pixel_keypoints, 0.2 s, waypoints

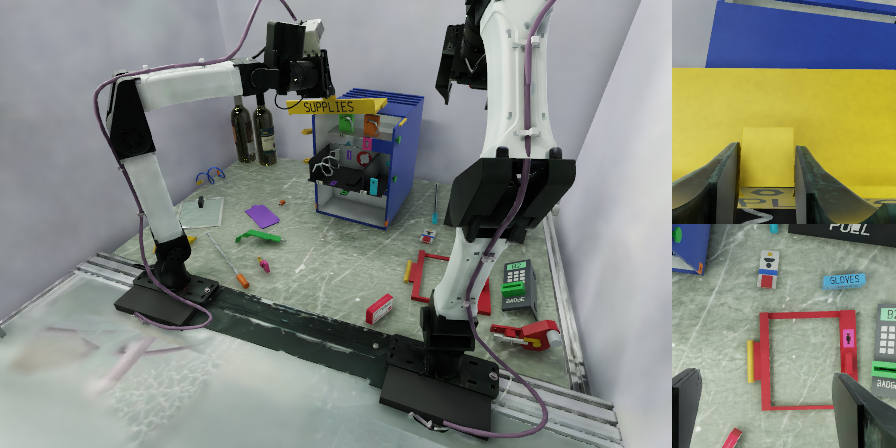R 236 -227 647, 25 6 97, 95 20 -25, 60. L -24 -337 905, 44 -38 81, 90 12 -43, 24. Camera 627, 0 -82 -58

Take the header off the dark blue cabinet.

R640261500610306499653313500 L450299564473289566467290552
